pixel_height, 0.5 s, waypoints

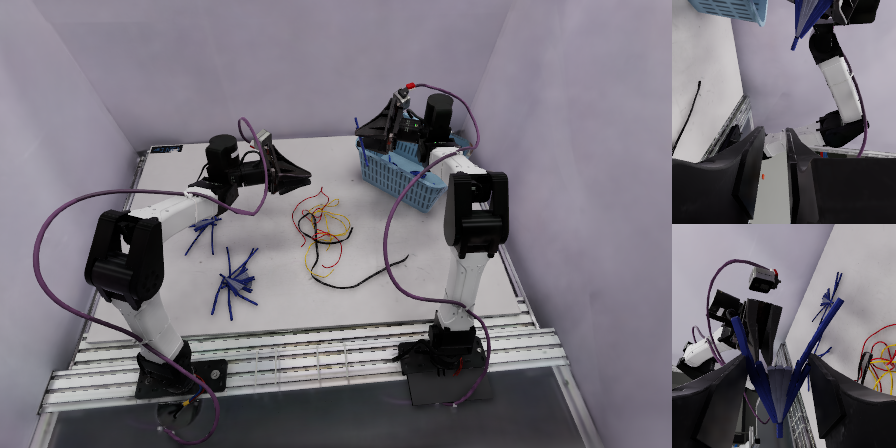R 56 588 674, -96 3 29, 13 93 35, 51. L -82 615 562, 94 13 32, 13 -99 0, 21. Camera 864, -1 82 57, 100 1 0

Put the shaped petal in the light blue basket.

R385134260531500467494 L284187200459466520501
